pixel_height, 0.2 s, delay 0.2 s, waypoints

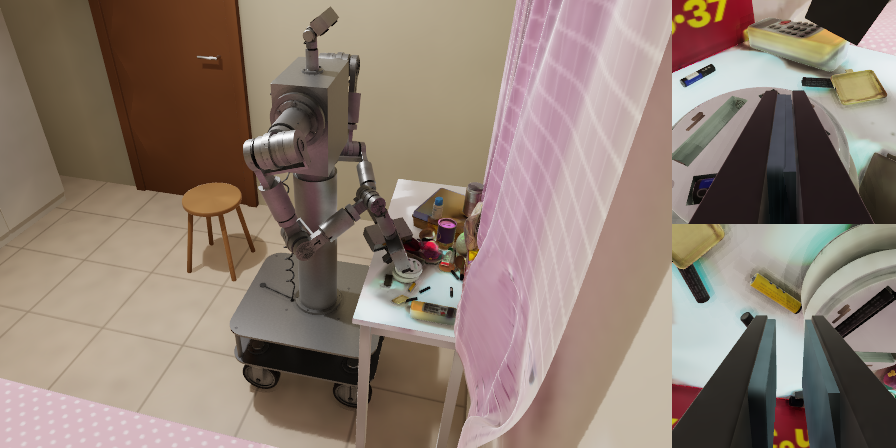R 225 1044 1279, 38 92 11, -14 -6 99, 10. L 225 1070 1357, 39 30 -87, -92 1 -40, 0. Base. Camera 1138, 0 56 83, 100 0 0

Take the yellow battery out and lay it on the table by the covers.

R408270086491459509508 L401259065502500502500 B500500500
